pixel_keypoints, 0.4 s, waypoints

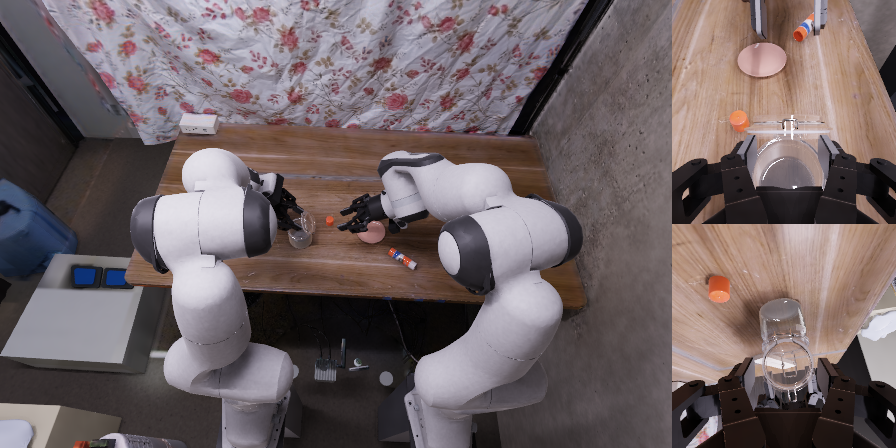R 25 -14 1175, -81 27 53, -16 76 -63, 52. L -118 -16 1197, 70 43 58, -8 84 -53, 50. Camera 1141, 2 -53 -85

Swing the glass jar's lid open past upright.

R556487479535497504527523499 L447468501475511498477480503
